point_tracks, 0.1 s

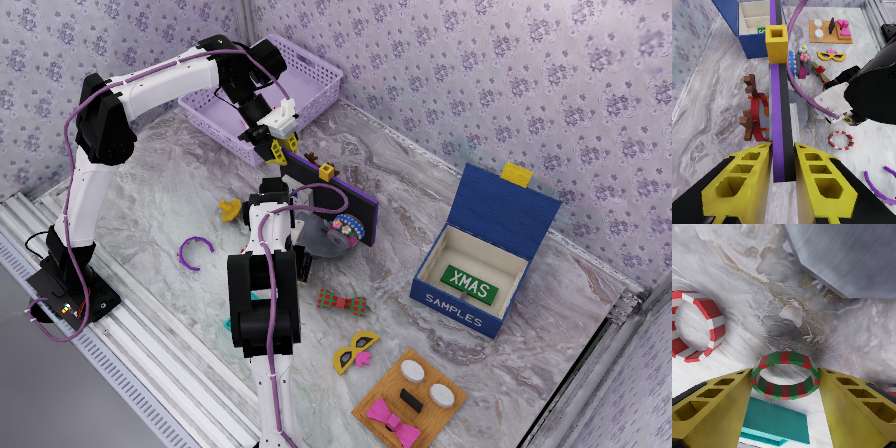R -109 106 1181, 1 54 84, 98 16 -12, 61. L -100 -135 1161, 53 79 32, -65 62 -44, 18. Camera 1057, -1 -57 -82
0: (277.1, 245.9, 1.080)
1: (263.9, 272.5, 1.186)
2: (302.0, 279.1, 1.176)
10: (252.0, 106.6, 1.123)
11: (279.8, 162.6, 1.153)
12: (292.8, 151.9, 1.170)

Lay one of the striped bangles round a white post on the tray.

0: (275.4, 238.7, 1.058)
1: (272.0, 267.9, 1.161)
2: (291.3, 271.2, 1.156)
10: (252.1, 106.5, 1.123)
11: (280.0, 162.5, 1.153)
12: (292.9, 151.9, 1.170)
